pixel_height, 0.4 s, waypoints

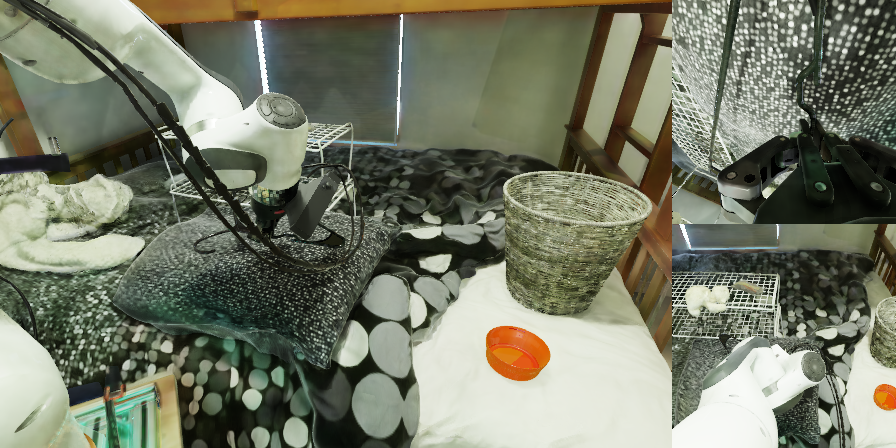R -163 401 684, -25 85 47, -39 36 -85, 9. Camera 621, -2 49 87, 100 4 0

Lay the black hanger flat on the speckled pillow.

R271248191502501496491
